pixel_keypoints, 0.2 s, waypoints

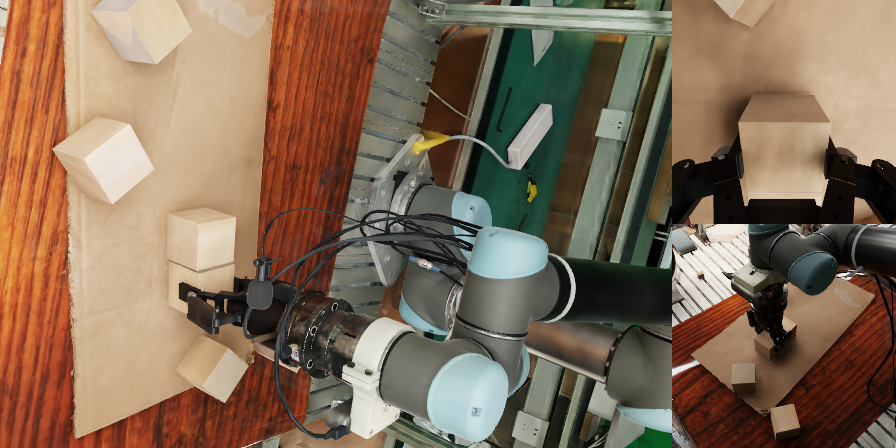R -167 79 805, -79 -22 57, -61 16 -78, 59. Camera 622, 79 23 -57

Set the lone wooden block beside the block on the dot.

R439637497402579510337609483
